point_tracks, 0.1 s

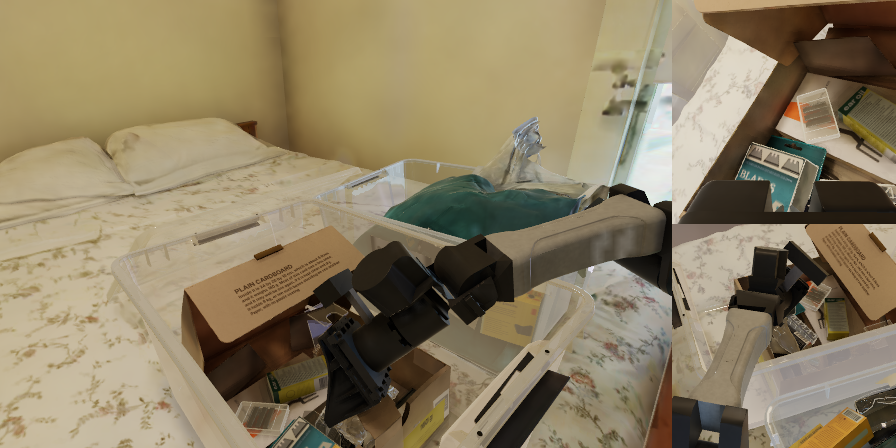R -2 247 485, -75 62 23, 28 -2 96, 4. Camera 462, -3 -91 -42
0: (409.1, 368.0, 0.457)
1: (331.6, 422.7, 0.474)
2: (336.9, 413.2, 0.496)

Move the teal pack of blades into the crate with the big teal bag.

0: (411.4, 351.8, 0.446)
1: (329.9, 405.6, 0.462)
2: (334.2, 398.3, 0.482)
